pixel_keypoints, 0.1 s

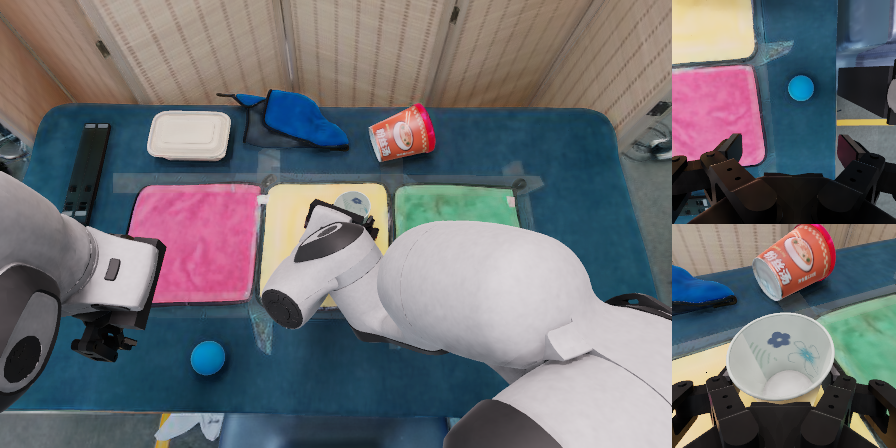R 33 -18 869, 33 -42 84, 92 35 -19, 66. L -266 112 571, 0 40 92, -9 91 -39, 85. Camera 869, -2 -41 -91

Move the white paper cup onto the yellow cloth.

R479550482476492481519511485
